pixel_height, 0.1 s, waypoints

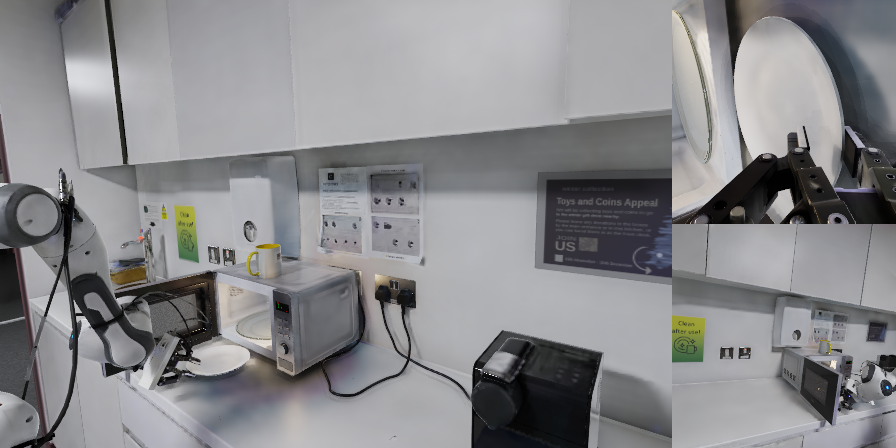R -435 555 1058, 55 58 60, -39 82 -42, 30. Camera 580, 0 14 99, 100 4 0

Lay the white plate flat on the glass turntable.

R193368025500500502499
